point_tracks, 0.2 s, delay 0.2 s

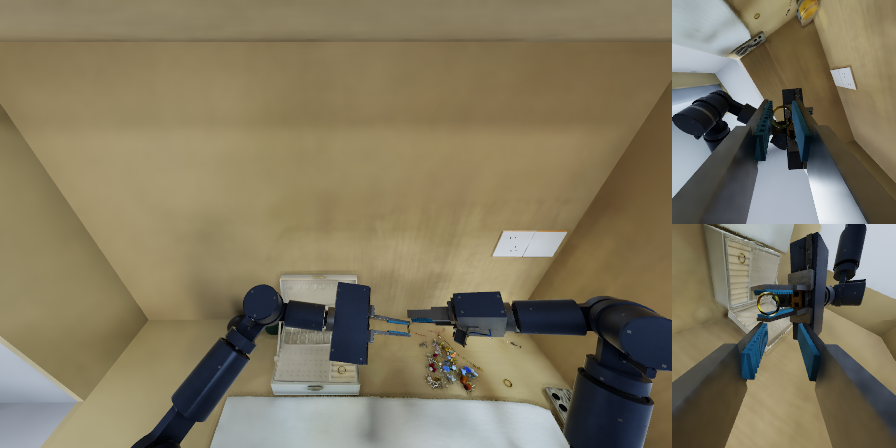R 176 204 504, -87 18 45, -47 -54 -69, 28. L 152 235 515, 99 13 0, 12 -86 49, 18. Base. Camera 716, 0 -85 -52
0: (478.6, 316.6, 0.449)
1: (418.1, 319.2, 0.520)
2: (413.0, 313.4, 0.487)
10: (350.7, 321.5, 0.515)
11: (403.2, 319.5, 0.524)
12: (403.8, 338.0, 0.505)
base: (0.000, 0.000, 0.000)

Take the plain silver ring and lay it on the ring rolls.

0: (478.6, 316.7, 0.449)
1: (418.1, 319.2, 0.520)
2: (413.1, 313.5, 0.487)
10: (352.0, 336.8, 0.511)
11: (401.2, 350.7, 0.525)
12: (395.0, 363.0, 0.525)
